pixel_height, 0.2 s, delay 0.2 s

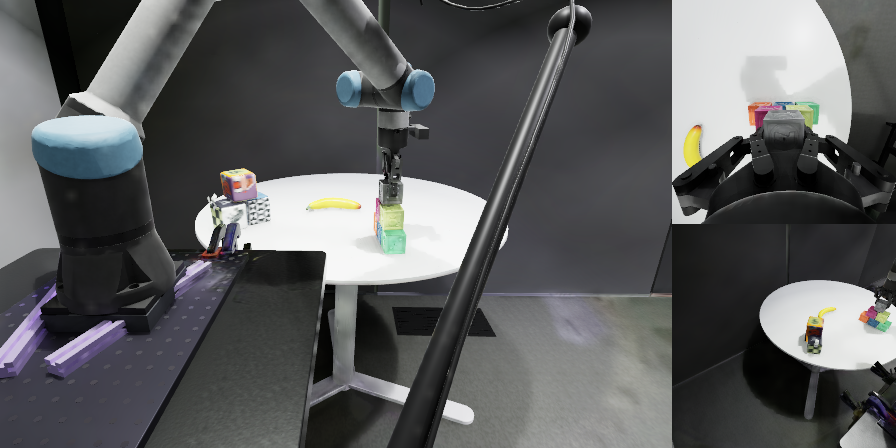R 142 286 1011, 0 100 0, 8 0 -100, 50. Camera 436, 0 36 93, 100 0 0

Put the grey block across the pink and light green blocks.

R390188148500500500460
